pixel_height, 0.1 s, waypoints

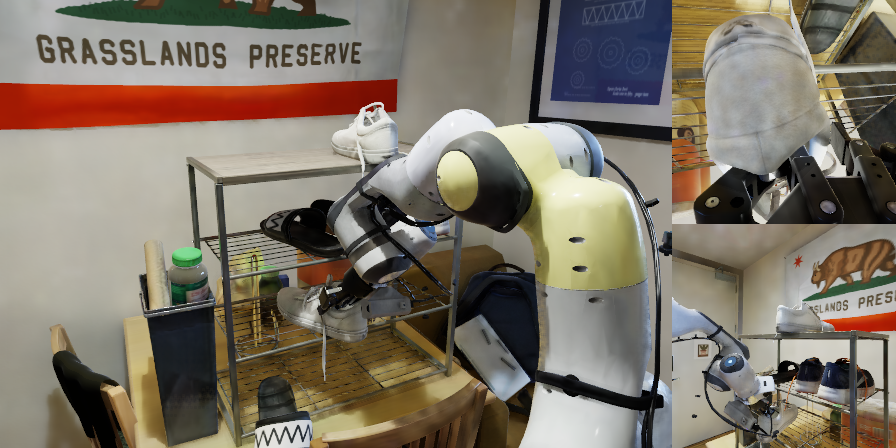R -20 529 1067, -56 72 40, -75 -24 -62, 32. Camera 818, 0 29 96, 100 0 0

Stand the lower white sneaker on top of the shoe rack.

R327309289500501500468
